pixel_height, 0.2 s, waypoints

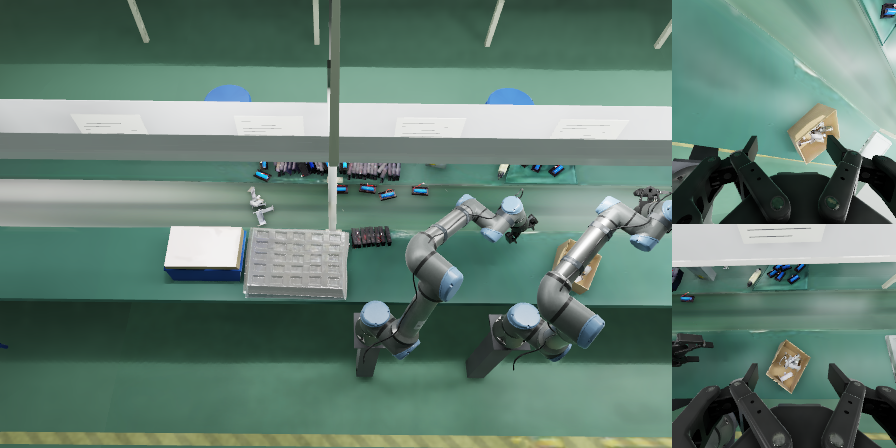R 1139 1776 1053, -1 89 46, 100 1 -1, 87. L 836 2034 1106, 44 90 5, 77 -41 48, 88. Camera 2286, 1 87 50, 100 -1 0

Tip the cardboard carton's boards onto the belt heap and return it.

R624216510500500500500 L558255177458482482500
